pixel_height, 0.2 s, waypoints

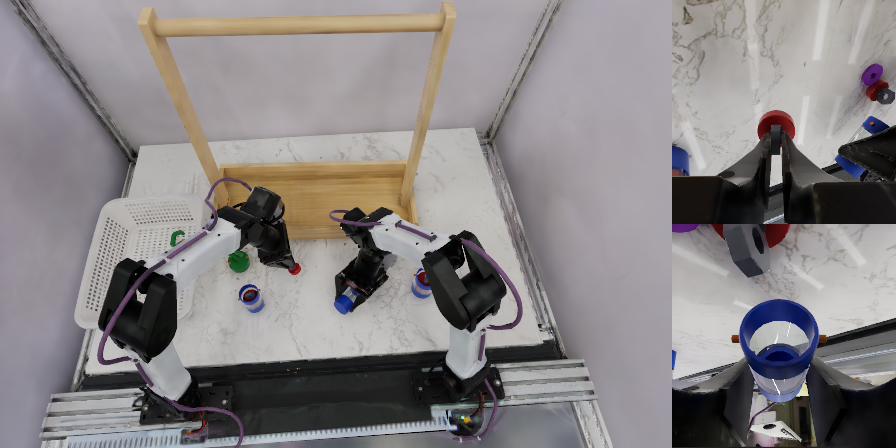R 15 912 311, -23 93 -30, 76 -2 -64, 40. L -128 887 403, 34 92 20, 92 -37 11, 7. Camera 965, -1 87 50, 100 1 0

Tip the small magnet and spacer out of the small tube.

R347291070536494481460 L290262078500500500493
